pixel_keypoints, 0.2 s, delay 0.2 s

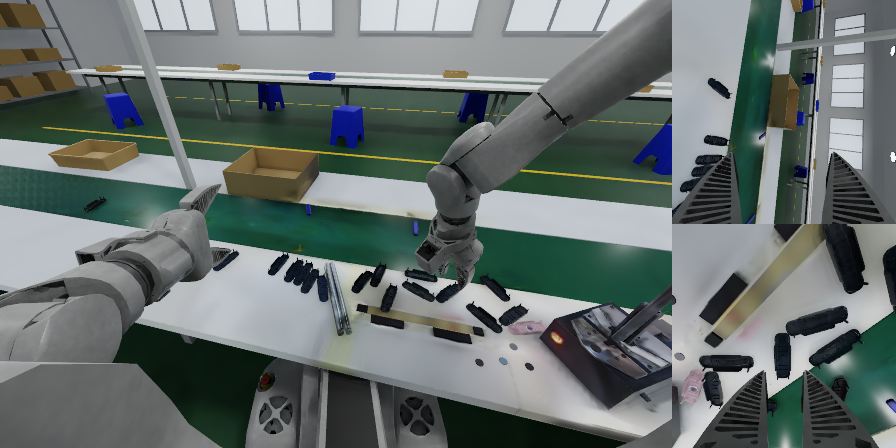R 293 136 682, 28 64 71, -55 -50 67, 46. L -222 -8 519, 0 -29 96, -3 -96 -29, 119. Base. Camera 577, 0 -81 -59

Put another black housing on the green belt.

R617541499629596494604568502 L352527501 B500500500
